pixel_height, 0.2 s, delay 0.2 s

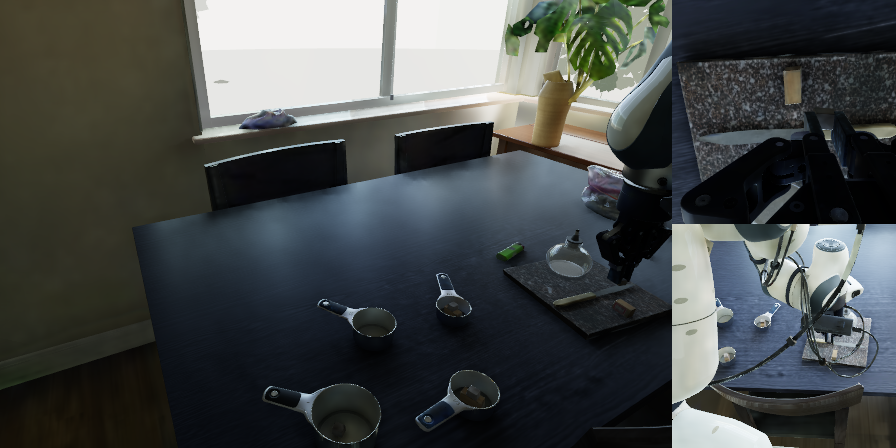R 481 395 593, -1 100 0, -96 -1 -29, 14. Camera 483, 0 45 89, 100 0 0

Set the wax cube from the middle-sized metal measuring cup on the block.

R633276089500494499486
